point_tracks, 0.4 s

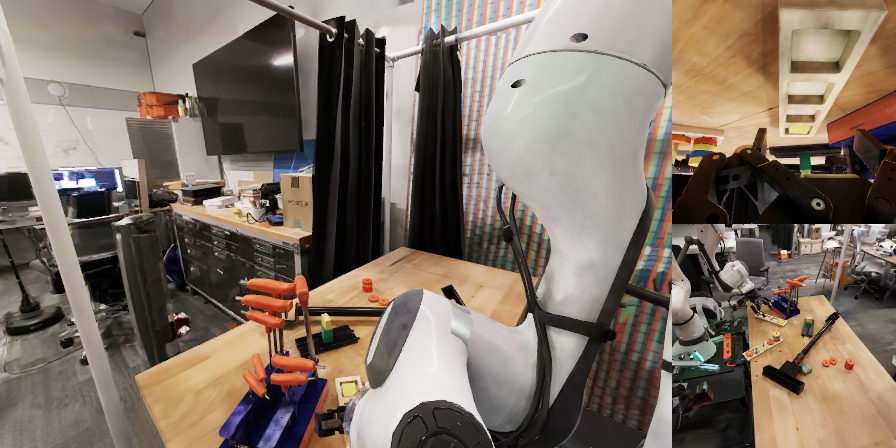R 37 323 465, -8 52 85, -99 5 -12, 76. Camera 474, -2 -97 -24
0: (371.2, 419.5, 0.362)
1: (385.1, 409.0, 0.471)
2: (330.0, 416.8, 0.459)

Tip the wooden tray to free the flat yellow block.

0: (372.8, 429.4, 0.369)
1: (386.3, 417.1, 0.477)
2: (332.1, 424.9, 0.466)
